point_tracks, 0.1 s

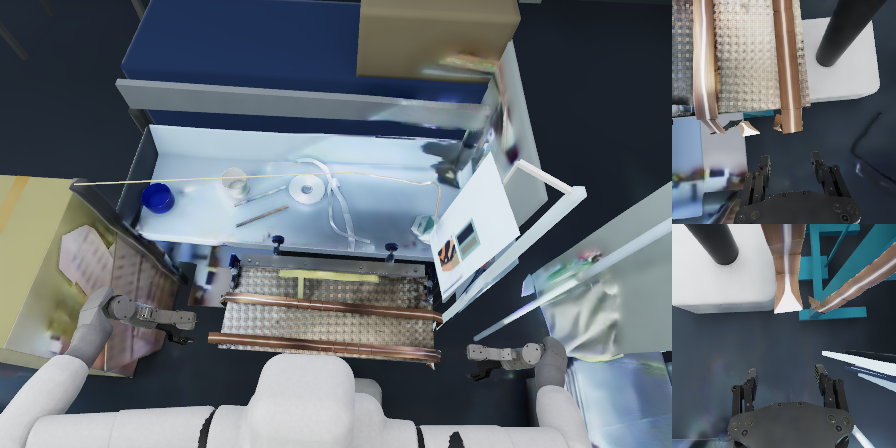R 441 461 1276, -50 37 79, 7 -89 46, 68. L -428 314 1151, 46 42 78, -8 89 -44, 50. Camera 1229, 1 -46 -89
0: (500.1, 360.3, 1.182)
1: (471.1, 377.9, 1.256)
2: (468.6, 349.9, 1.296)
10: (159.0, 320.4, 1.057)
11: (189.0, 341.8, 1.135)
12: (194.8, 317.9, 1.166)

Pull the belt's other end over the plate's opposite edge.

0: (503.9, 359.7, 1.174)
1: (474.5, 377.5, 1.248)
2: (471.9, 349.0, 1.289)
10: (149.0, 318.3, 1.058)
11: (180.7, 339.4, 1.136)
12: (186.4, 315.3, 1.166)
